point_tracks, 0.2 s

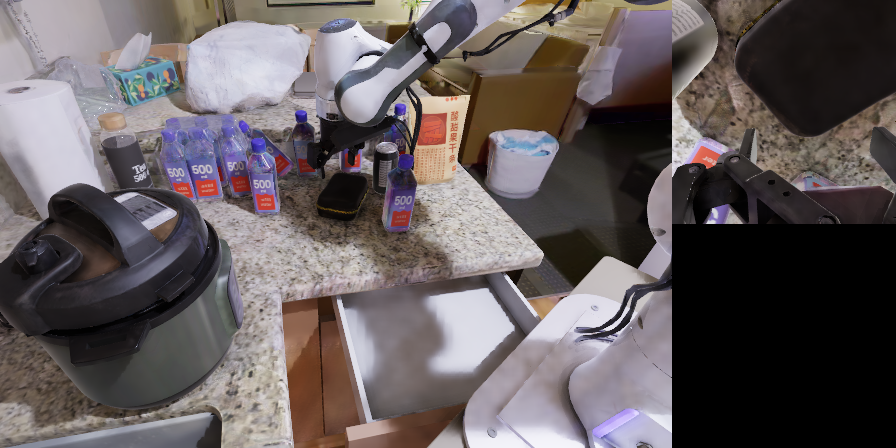R 2 -134 913, 0 66 75, -84 41 -36, 85. Camera 522, 0 -79 -62
0: (336.5, 130.0, 0.823)
1: (353.8, 163.5, 0.932)
2: (318.7, 178.4, 0.894)

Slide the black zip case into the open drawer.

0: (335.0, 146.2, 0.848)
1: (352.8, 177.4, 0.955)
2: (318.8, 192.7, 0.918)
